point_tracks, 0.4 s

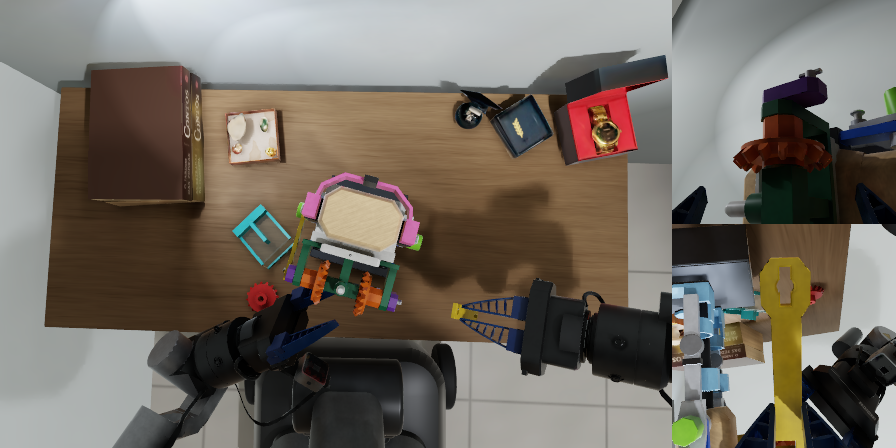R 186 127 649, -83 -9 56, -20 97 -14, 13. L -3 108 613, 82 -41 -41, 18 -49 85, 74. Camera 858, -4 -6 -100
0: (563.1, 333.7, 0.582)
1: (470.9, 302.7, 0.651)
2: (467.1, 326.2, 0.646)
10: (265.1, 333.4, 0.662)
11: (339.9, 284.2, 0.653)
12: (326.6, 329.4, 0.573)

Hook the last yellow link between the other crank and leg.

0: (527.9, 343.9, 0.545)
1: (430.5, 308.5, 0.552)
2: (426.3, 324.8, 0.552)
10: (265.2, 333.3, 0.662)
11: (340.1, 283.9, 0.654)
12: (326.6, 329.7, 0.572)
